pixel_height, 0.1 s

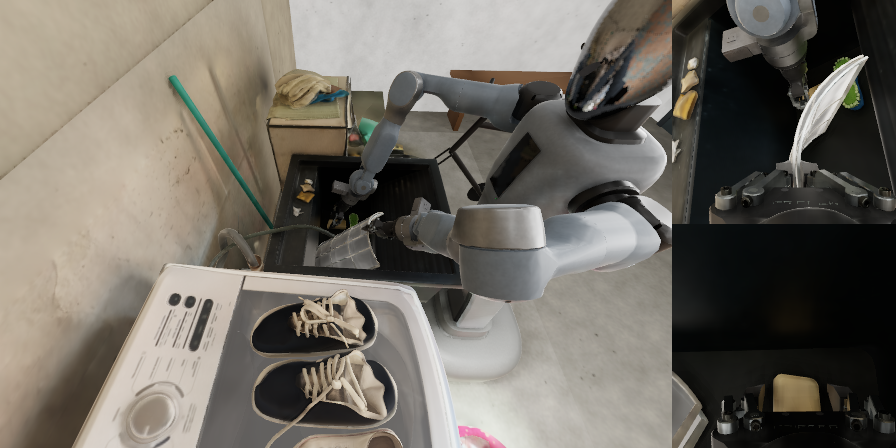R -25 995 785, -42 91 3, 5 -1 100, 60. L 97 755 566, -52 69 50, 75 65 -10, 8. Camera 1015, 0 79 62, 100 0 0

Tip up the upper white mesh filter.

R331223020500500500499 L365230258500501498521
